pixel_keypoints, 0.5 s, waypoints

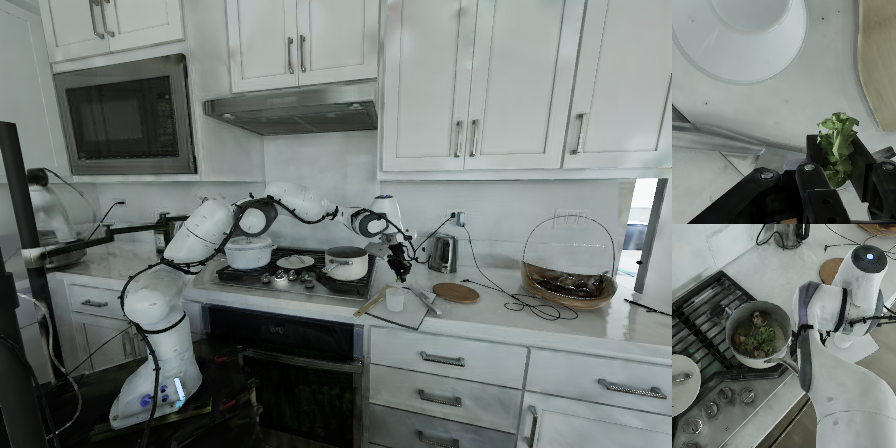R 263 219 960, 25 93 27, -41 -15 90, 17. Camera 473, 0 -99 -17

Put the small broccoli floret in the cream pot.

R542489529550531531545531509
